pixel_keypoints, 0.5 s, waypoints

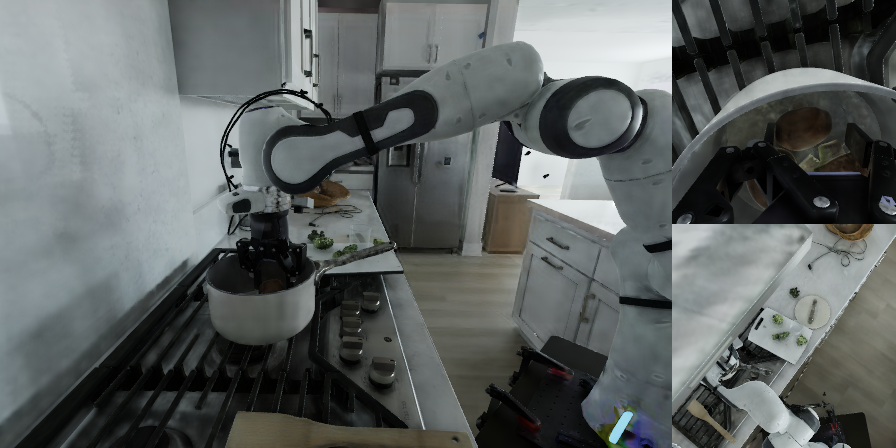R -127 129 670, 0 95 31, 97 7 -23, 65. Camera 421, 2 -95 -30

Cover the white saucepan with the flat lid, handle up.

R435514503418592501459599503
